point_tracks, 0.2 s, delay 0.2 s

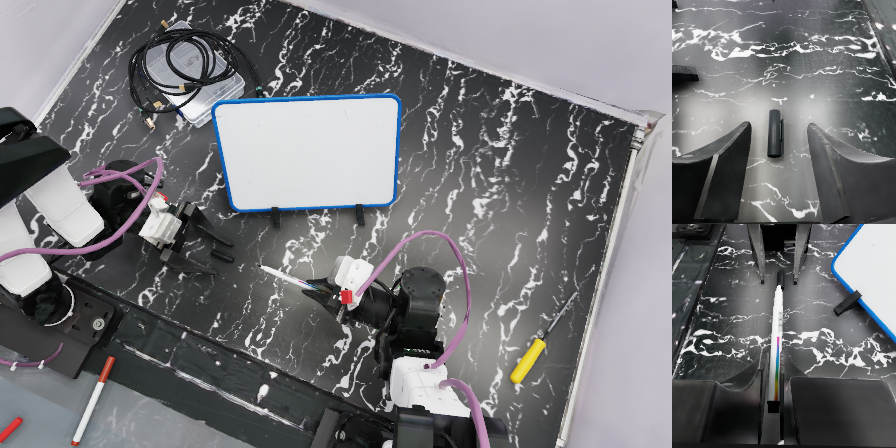R -39 102 746, -91 -32 26, 38 -88 29, 9. L -211 57 824, 91 41 3, -38 88 -30, 52. Camera 822, 1 -30 -95
0: (381.6, 314.5, 0.715)
1: (308.0, 295.4, 0.742)
2: (315.2, 279.0, 0.750)
10: (154.9, 228.6, 0.820)
11: (208.0, 274.5, 0.813)
12: (226.5, 238.1, 0.834)

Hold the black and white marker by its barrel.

0: (381.6, 314.2, 0.714)
1: (309.2, 292.5, 0.742)
2: (314.1, 281.1, 0.748)
10: (153.3, 225.4, 0.809)
11: (206.6, 272.5, 0.802)
12: (225.8, 235.8, 0.824)
